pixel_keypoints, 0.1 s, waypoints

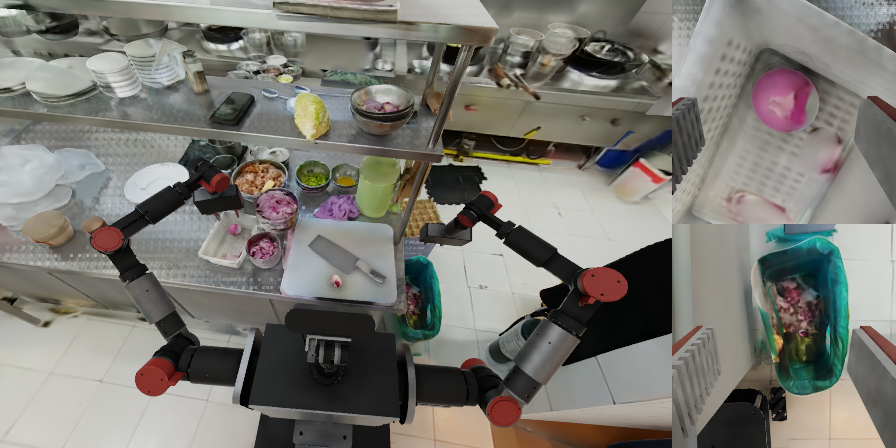R 358 67 1009, 4 28 96, 99 11 -8, 50. L -403 -31 1032, -9 44 89, 96 -18 19, 60. Camera 920, 3 -62 -79

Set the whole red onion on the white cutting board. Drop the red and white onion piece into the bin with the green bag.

R553519456537537451552531466 L384463500405485501380491499
